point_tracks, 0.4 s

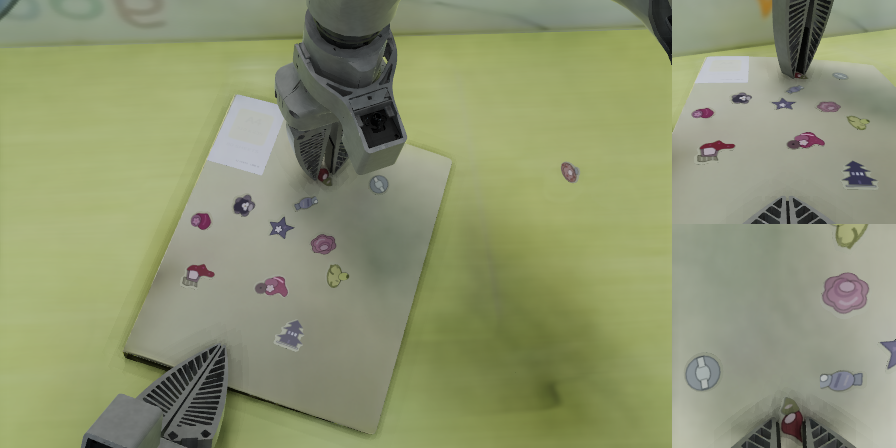R -14 -63 949, -10 41 91, -92 32 -25, 13. L -111 127 843, 32 -52 80, 94 30 -18, 0. Camera 817, 0 -51 -86
0: (333.8, 101.8, 0.840)
1: (336.6, 158.7, 0.953)
2: (307.8, 168.1, 0.945)
10: (153.7, 453.7, 0.748)
11: (225.6, 364.4, 0.842)
12: (205.9, 357.2, 0.845)

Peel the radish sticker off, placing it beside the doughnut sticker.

0: (336.2, 90.9, 0.824)
1: (337.3, 150.7, 0.936)
2: (311.2, 159.2, 0.929)
10: (154.0, 453.8, 0.748)
11: (225.8, 364.4, 0.841)
12: (206.1, 357.2, 0.845)
